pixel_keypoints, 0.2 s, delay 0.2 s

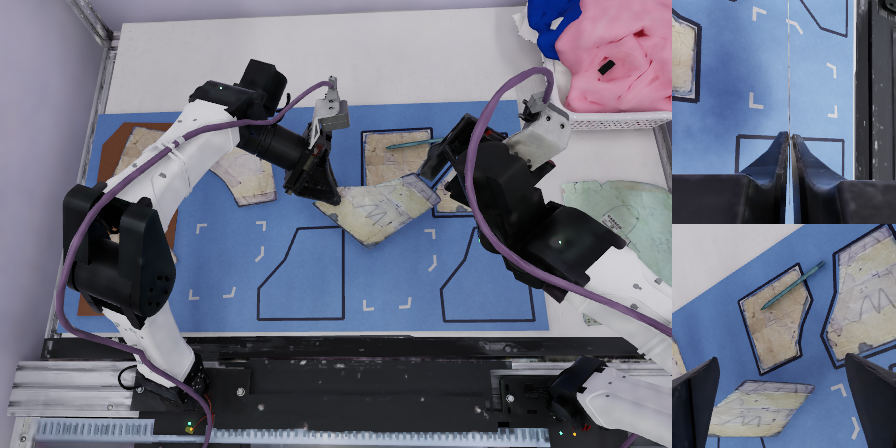R 184 -90 694, 7 -65 75, 88 40 26, 88. L -1 -47 773, 86 38 33, 1 64 -77, 2. Camera 849, -7 -33 -94

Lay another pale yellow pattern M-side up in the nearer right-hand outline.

R624477520606367515660440507 L442411525512458492511451491
